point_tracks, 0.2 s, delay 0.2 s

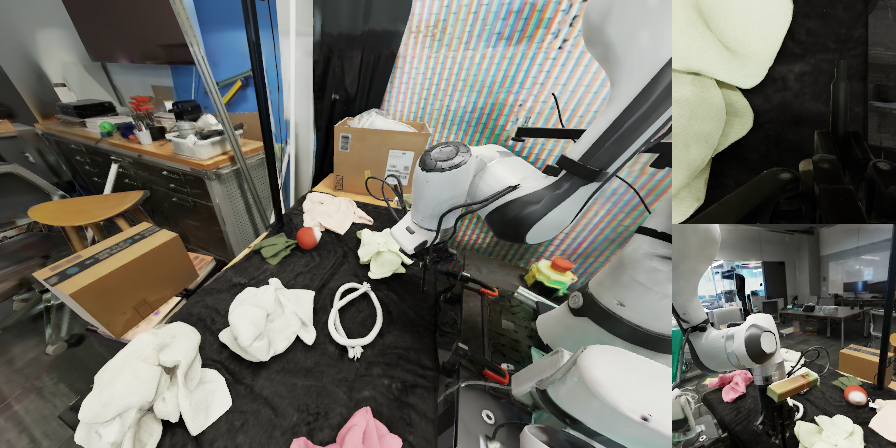R 241 111 573, 22 65 73, 93 9 -36, 7. Camera 481, 3 -82 -57
0: (429.4, 238.7, 0.486)
1: (419.8, 264.3, 0.578)
2: (430.5, 265.9, 0.568)

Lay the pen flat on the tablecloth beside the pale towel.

0: (425.6, 247.2, 0.512)
1: (417.5, 271.0, 0.603)
2: (425.2, 272.3, 0.596)
